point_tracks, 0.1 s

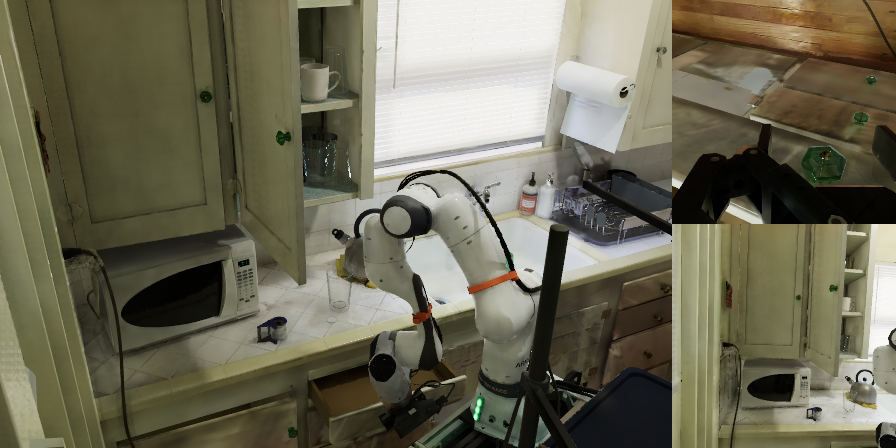R 209 567 1811, 27 61 74, -83 54 -15, 76. Camera 1142, 0 -90 -43
0: (400.0, 402.6, 1.722)
1: (421.4, 409.6, 1.818)
2: (394.5, 429.0, 1.804)

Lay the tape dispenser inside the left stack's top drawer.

0: (399.5, 401.8, 1.721)
1: (420.7, 408.6, 1.817)
2: (394.2, 428.1, 1.803)
